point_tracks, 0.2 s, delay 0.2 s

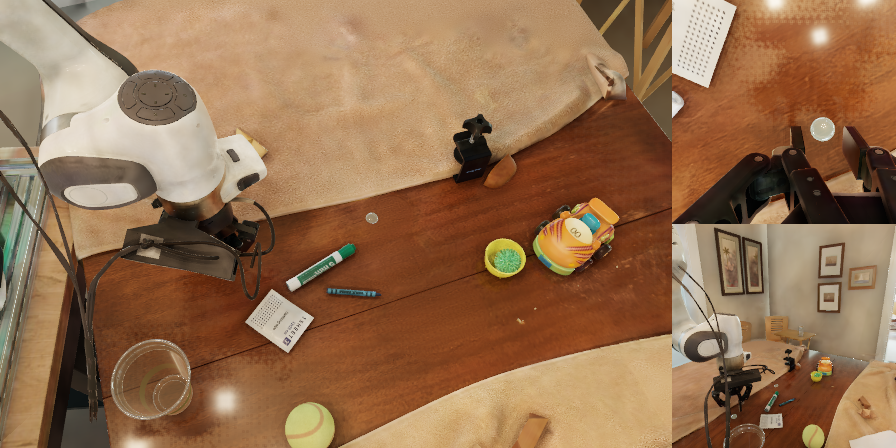R -174 39 824, -1 47 88, -98 -17 8, 35. Camera 785, 0 -46 -89
0: (203.1, 210.9, 0.718)
1: (237.1, 253.5, 0.822)
2: (201.9, 247.0, 0.826)

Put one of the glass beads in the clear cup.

0: (202.1, 215.5, 0.733)
1: (236.0, 256.4, 0.836)
2: (201.8, 250.2, 0.841)
